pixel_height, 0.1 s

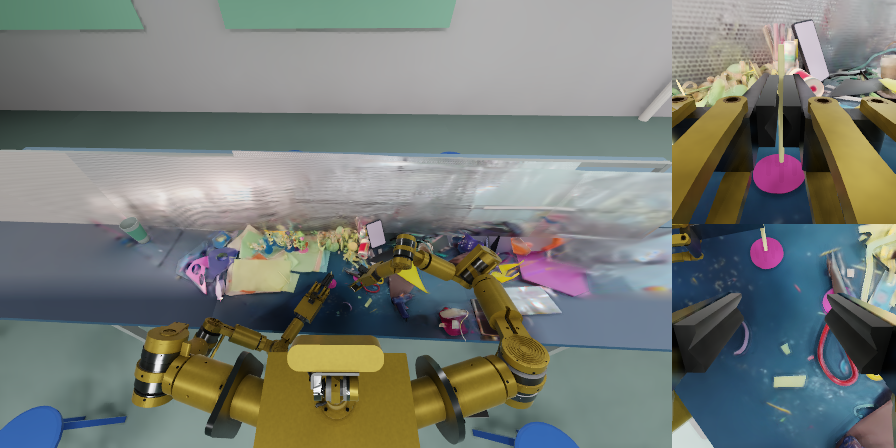R 69 1070 563, -35 88 31, 65 -1 76, 62. L -47 1121 609, 51 3 86, 86 1 -51, 3. Camera 1211, -1 77 64, 100 2 0

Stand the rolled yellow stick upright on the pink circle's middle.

R355281139500500500502 L330277093500499499497
